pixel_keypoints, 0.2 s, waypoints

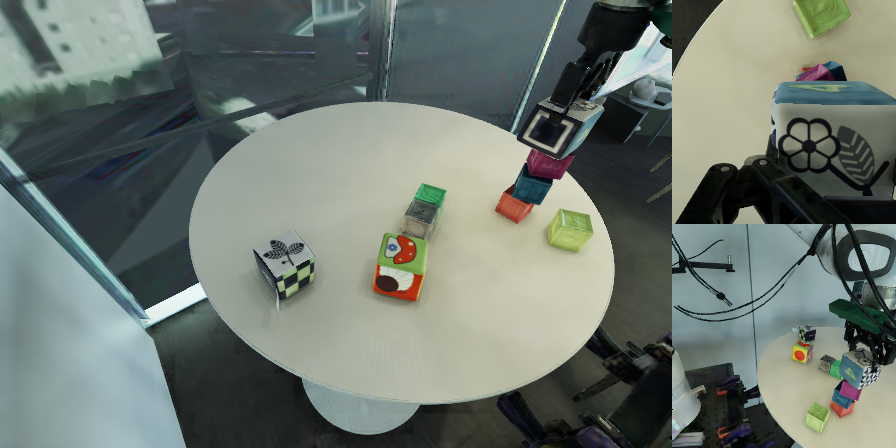R 401 -191 567, 1 69 73, -78 46 -42, 73. Camera 504, -1 -69 -72

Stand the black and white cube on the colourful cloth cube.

R769220491736327477722341506
